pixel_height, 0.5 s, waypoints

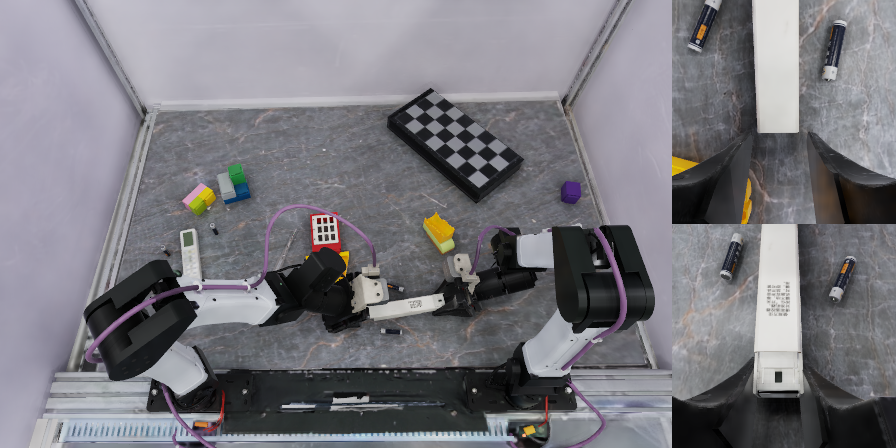R 177 937 337, -91 40 -11, -11 1 99, 29. L 14 928 317, 71 69 9, 11 2 -99, 40. Camera 955, -3 87 49, 100 3 0

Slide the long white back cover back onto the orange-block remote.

R436303016501500497481 L357314026499501500501
